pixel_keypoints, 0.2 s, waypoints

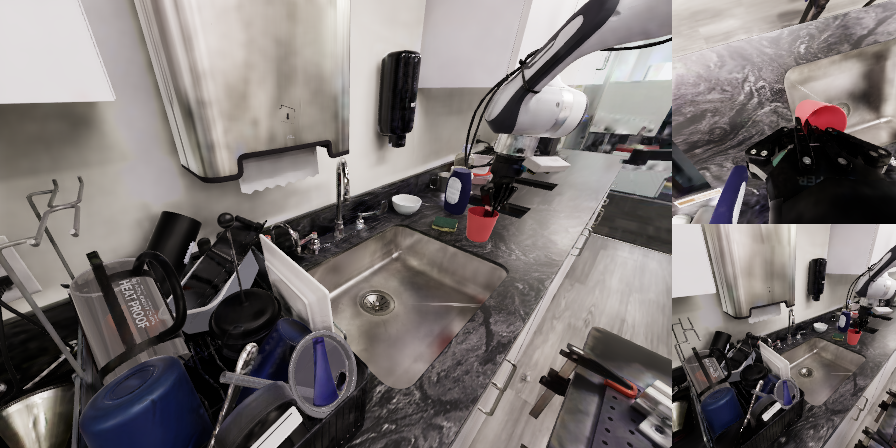R 443 -29 750, -9 91 41, -89 11 -44, 4. Camera 466, -1 -89 -46

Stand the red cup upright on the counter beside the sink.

R669423549656481542652482547
